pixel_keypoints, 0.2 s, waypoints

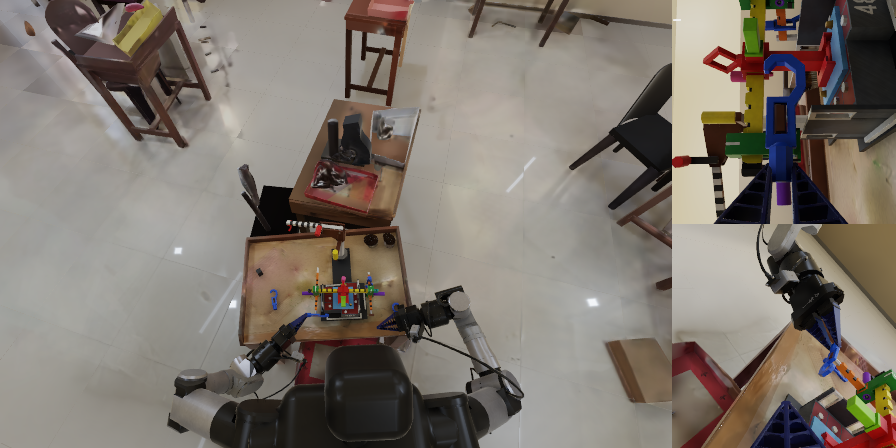R 154 367 1114, -93 34 12, -36 -91 -20, 0. L -116 354 1205, 73 -58 36, 1 54 84, 14. Camera 1338, -2 -50 -87

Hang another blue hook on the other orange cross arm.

R575639500544658500542651500 L445669502470637497470635507
